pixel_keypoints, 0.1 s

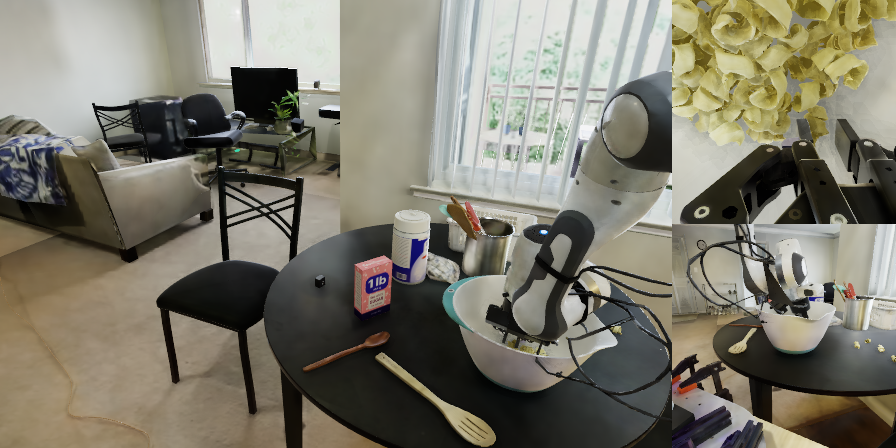R 421 278 991, 10 77 63, -85 -27 46, 24. Camera 701, 0 -91 -42

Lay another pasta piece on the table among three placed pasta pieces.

R683630501686683499664670503
